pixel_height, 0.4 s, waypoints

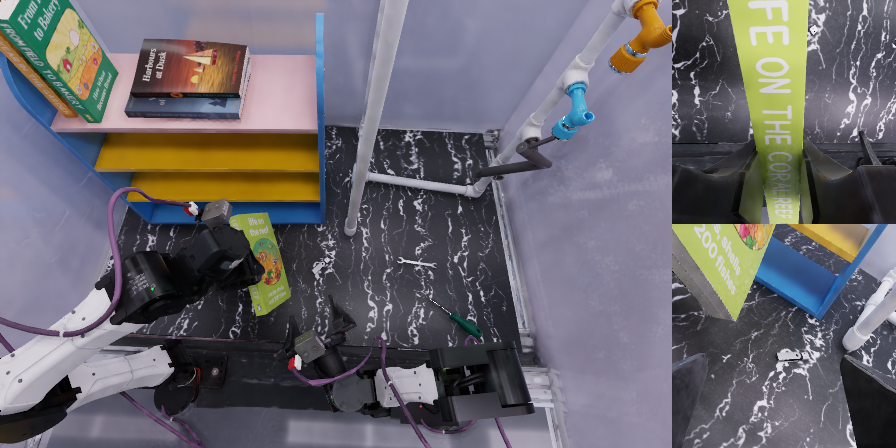R -36 751 154, -43 -3 90, 85 -35 40, 96. L -147 654 217, 24 78 58, 92 -38 13, 22. Camera 903, 2 90 44, 100 -2 0

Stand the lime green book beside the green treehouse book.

R314312136501502488501 L223250340534496503478
